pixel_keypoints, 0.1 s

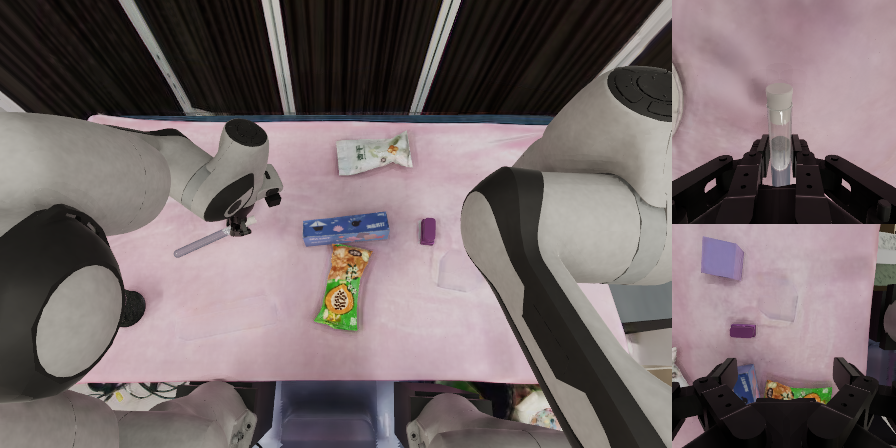R 252 15 586, 1 36 93, -5 93 -36, 85. L -247 5 866, -30 48 82, 46 83 -32, 19. Camera 870, -1 -35 -94

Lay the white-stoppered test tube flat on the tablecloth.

L405469525403513526400502519
